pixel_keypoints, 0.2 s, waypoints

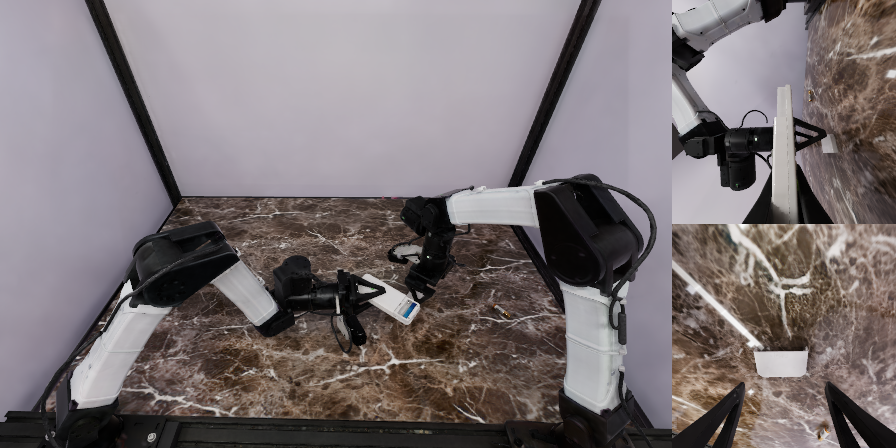R 220 157 777, 2 77 63, 63 -50 59, 81. L 93 149 686, 100 -4 4, 1 77 64, 17. Camera 657, -1 -77 -64

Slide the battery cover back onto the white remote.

R591545517574614522592578515 L488608500542607492544599508
